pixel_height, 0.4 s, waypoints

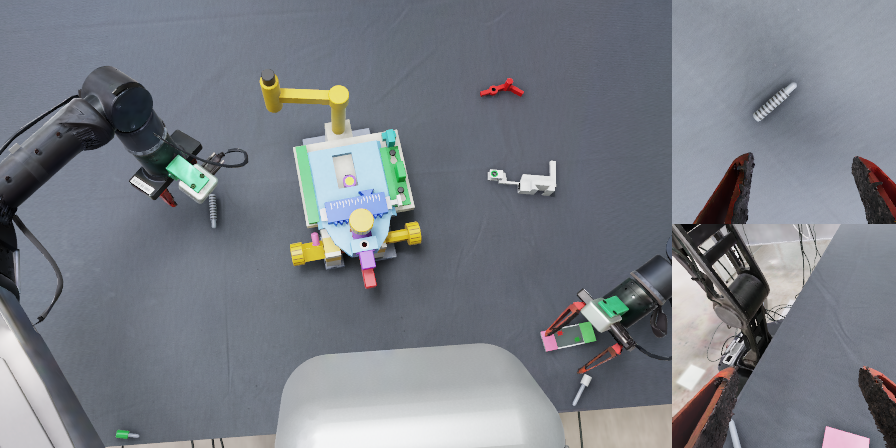R 369 944 53, -71 41 -57, -49 30 82, 63. L -245 890 302, 12 98 -18, -59 -7 -81, 55. Camera 1035, 0 97 26, 100 0 0

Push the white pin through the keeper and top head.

R597355065530456508501 L183187145500500500501
